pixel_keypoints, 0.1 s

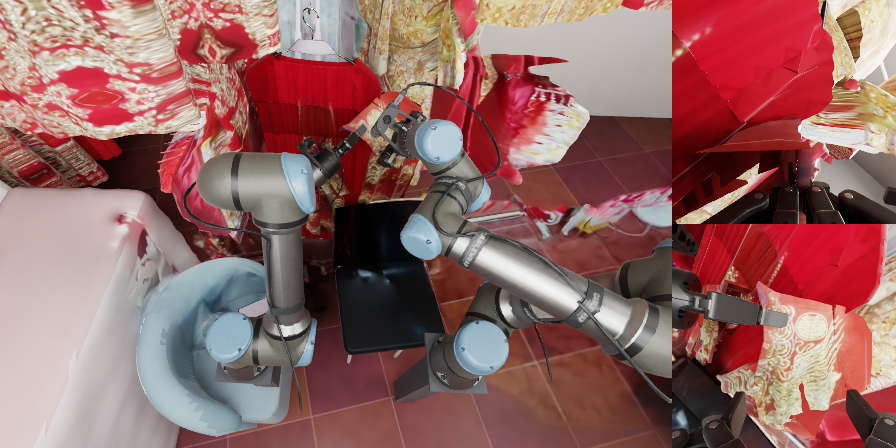R 148 -225 896, -13 -28 95, 57 -81 -16, 88. L 76 -273 982, 71 -70 6, 18 10 -98, 4. Camera 1896, 1 -52 -85

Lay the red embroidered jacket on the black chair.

R588364425557393433583347445 L499387445532349468530352460
